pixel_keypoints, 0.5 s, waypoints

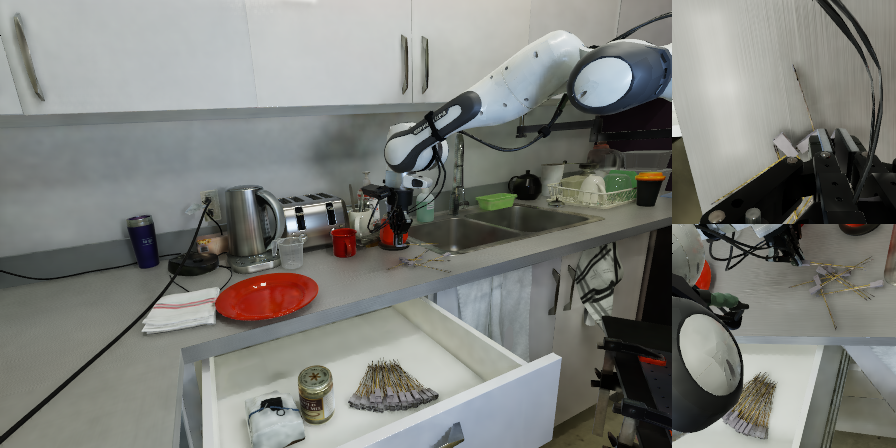R 190 54 988, 0 97 22, -26 -21 94, 10. Camera 383, -7 -97 -24

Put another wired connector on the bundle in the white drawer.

R564482369567548381561546367
